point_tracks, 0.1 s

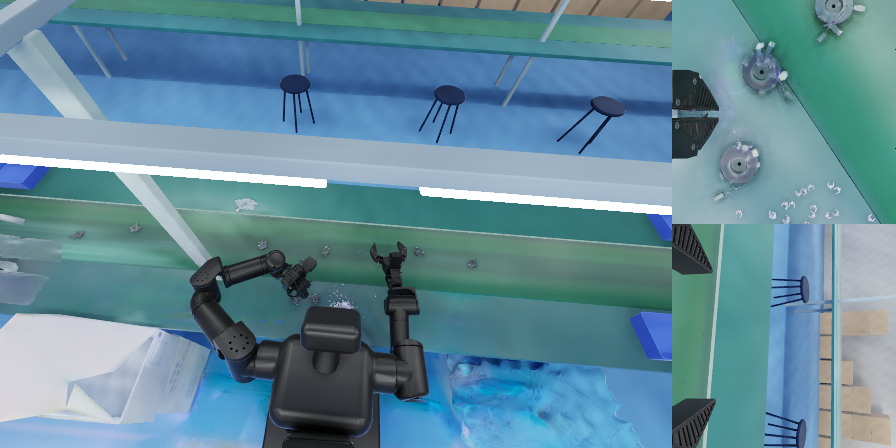R 238 83 1356, -7 -67 74, 100 -5 6, 108. L -157 330 1319, -2 53 85, 78 54 -32, 6. Camera 1339, 3 -53 -85
0: (390.9, 260.4, 1.267)
1: (372.3, 242.0, 1.352)
2: (398.6, 240.6, 1.359)
10: (300.2, 285.7, 1.217)
11: (304.5, 296.2, 1.315)
12: (300.3, 292.7, 1.323)

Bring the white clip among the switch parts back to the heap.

10: (305.8, 287.2, 1.214)
11: (309.1, 297.2, 1.313)
12: (305.9, 294.6, 1.319)
